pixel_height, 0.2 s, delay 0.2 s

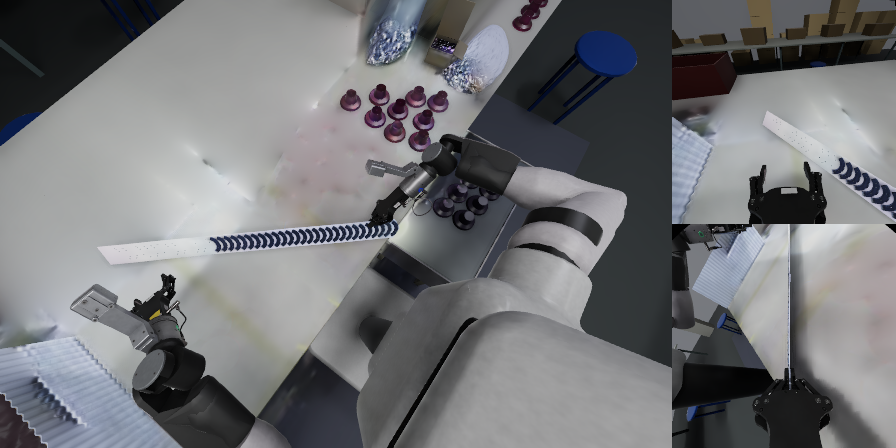R 106 754 233, -63 59 -51, -9 60 79, 1. L -437 649 33, -61 59 53, 68 4 73, 70. Camera 805, 0 96 29, 100 0 0

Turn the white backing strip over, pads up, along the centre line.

R355234045480522500499
